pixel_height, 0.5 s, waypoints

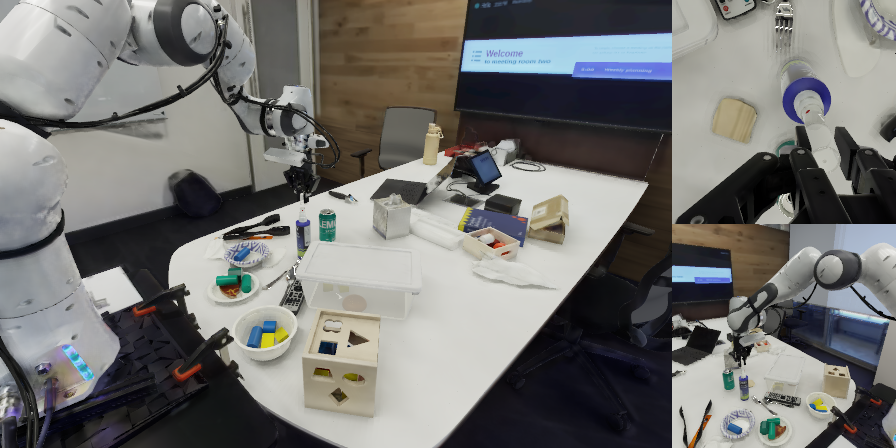R -109 417 1047, 1 100 1, -84 0 55, 25. Camera 638, 0 44 90, 100 0 0

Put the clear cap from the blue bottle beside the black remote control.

R297202226499500500475
